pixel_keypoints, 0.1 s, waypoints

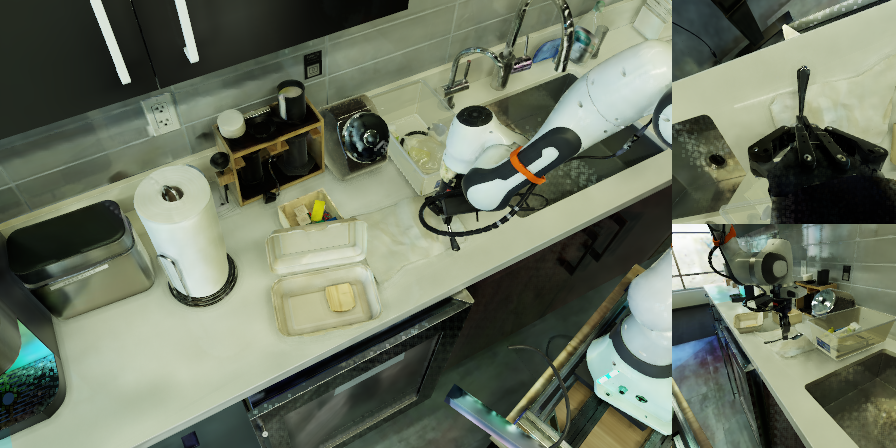R 275 -15 1363, 1 58 81, -99 14 -9, 7. Camera 1164, 0 -59 -81

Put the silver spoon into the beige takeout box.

R617445501612490501605492501
